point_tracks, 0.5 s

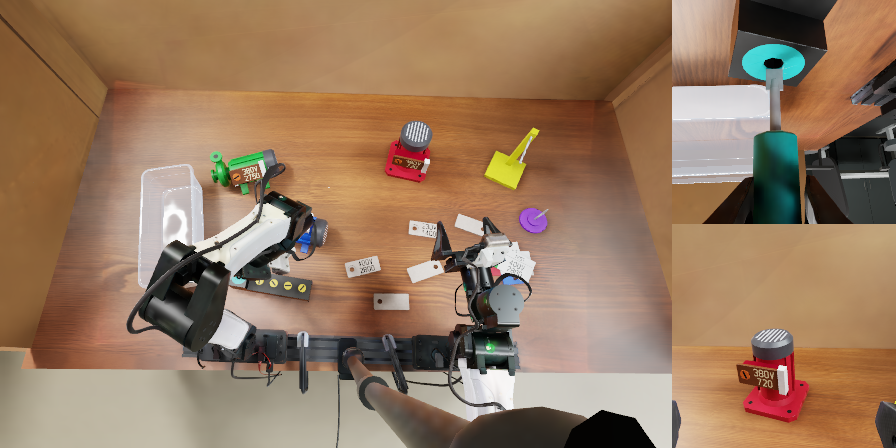R 262 2 753, -12 -94 33, 99 -9 10, 95. L -231 99 828, -67 38 63, 18 92 -36, 22. Camera 930, -1 -36 -93
0: (477.7, 282.4, 0.714)
1: (436.6, 227.3, 0.748)
2: (489.8, 222.3, 0.759)
10: (263.0, 250.0, 0.752)
11: (234.8, 276.7, 0.821)
12: (233.3, 259.1, 0.836)

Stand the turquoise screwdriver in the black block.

0: (477.7, 282.4, 0.713)
1: (436.6, 227.2, 0.747)
2: (489.9, 222.3, 0.759)
10: (263.2, 253.4, 0.760)
11: (234.9, 274.8, 0.833)
12: (234.2, 266.4, 0.840)
